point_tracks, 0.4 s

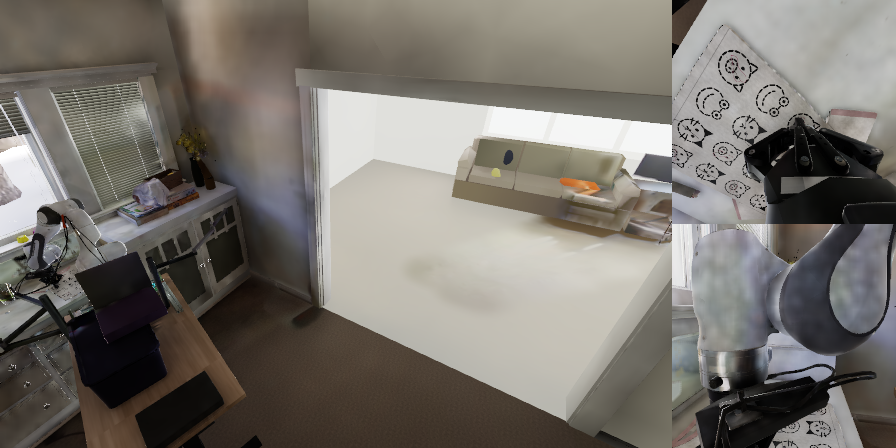R -1866 416 2109, 2 86 51, -97 14 -20, 1. Camera 1477, 0 -85 -52
0: (47.6, 272.3, 2.047)
1: (58.2, 286.0, 2.111)
2: (54.6, 286.5, 2.106)

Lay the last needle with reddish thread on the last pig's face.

0: (47.3, 271.9, 2.049)
1: (57.6, 285.6, 2.114)
2: (54.1, 286.1, 2.109)
